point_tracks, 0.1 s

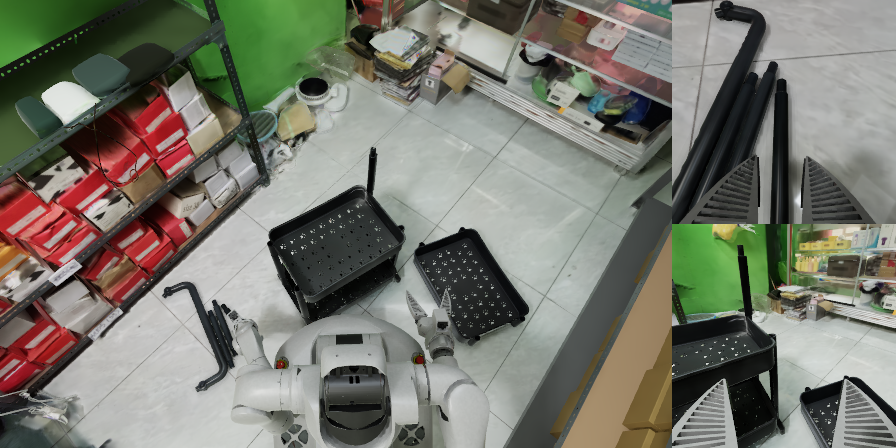R 306 235 1319, 0 -59 80, 100 -2 -1, 119. L -412 446 1691, -31 16 94, 74 -57 35, 46. Camera 1786, -3 -52 -85
0: (433.7, 321.5, 1.223)
1: (405.8, 293.7, 1.320)
2: (446.9, 292.9, 1.319)
10: (243.5, 329.3, 1.579)
11: (247.3, 321.6, 1.703)
12: (234.6, 331.7, 1.680)

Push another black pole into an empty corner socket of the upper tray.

0: (433.7, 321.5, 1.223)
1: (405.7, 293.7, 1.320)
2: (447.0, 292.9, 1.319)
10: (242.9, 330.2, 1.603)
11: (247.0, 322.6, 1.727)
12: (234.5, 333.4, 1.704)
